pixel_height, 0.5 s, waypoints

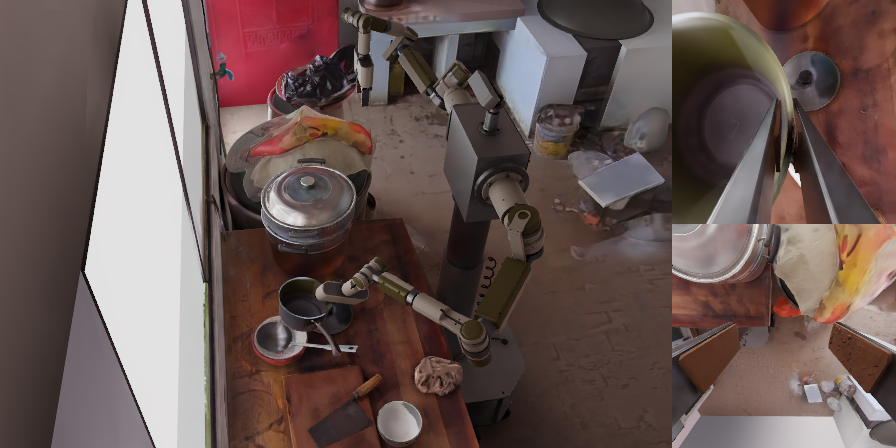R 100 1372 2089, 0 100 0, -17 0 99, 84. L -20 1708 1380, -31 84 44, 95 30 9, 6. Camera 1932, 0 70 72, 100 0 0

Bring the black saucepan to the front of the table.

L367280196496536490494
